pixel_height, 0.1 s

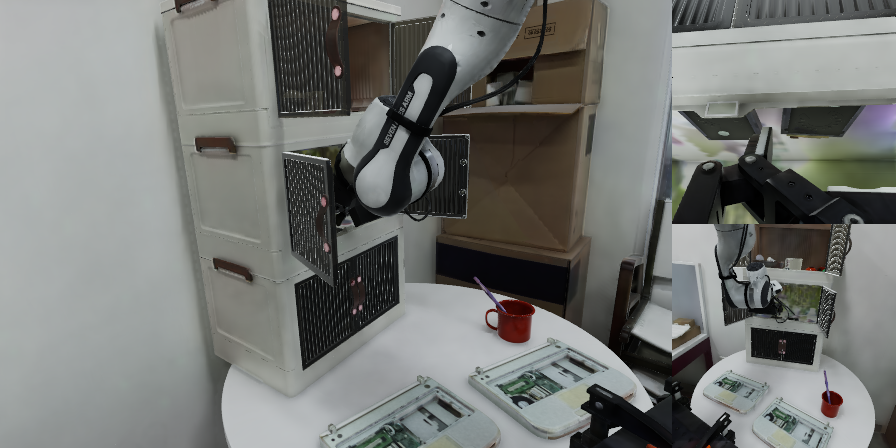R -49 243 872, -44 74 50, -74 2 -67, 87. Camera 580, -2 26 97, 100 6 0

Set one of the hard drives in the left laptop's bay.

R312237310499507503499
